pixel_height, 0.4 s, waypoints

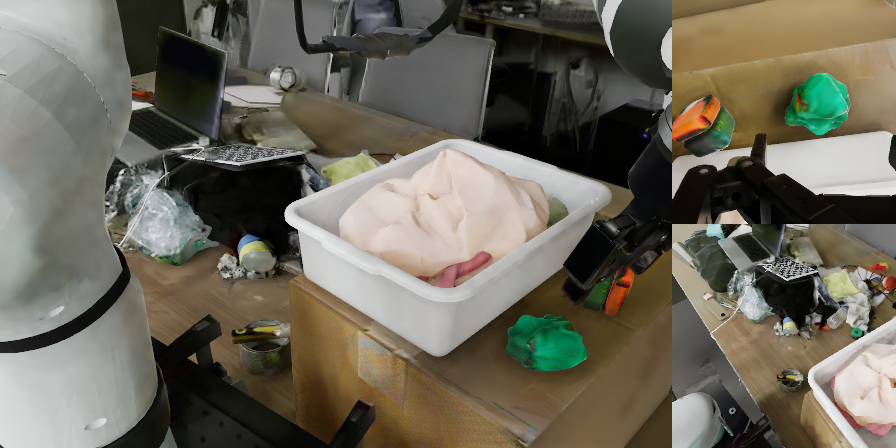R 250 345 491, -19 94 29, -84 1 -55, 83. Camera 721, 0 50 87, 100 0 0

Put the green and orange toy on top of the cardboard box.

R596280380499501501501
